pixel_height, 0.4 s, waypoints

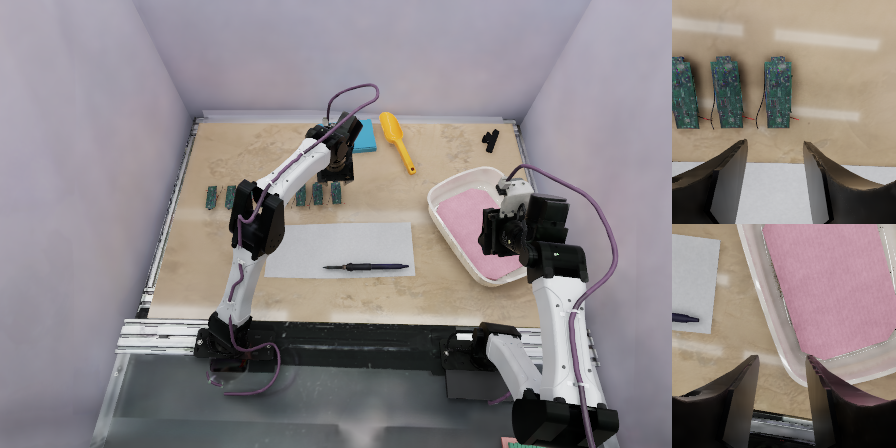R 339 765 376, -10 72 68, 99 0 14, 39. L -19 873 615, -2 90 43, 100 -1 6, 46. Camera 977, -2 88 48, 100 2 0

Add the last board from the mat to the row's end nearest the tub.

R491237212500500500501 L336179126502500499501
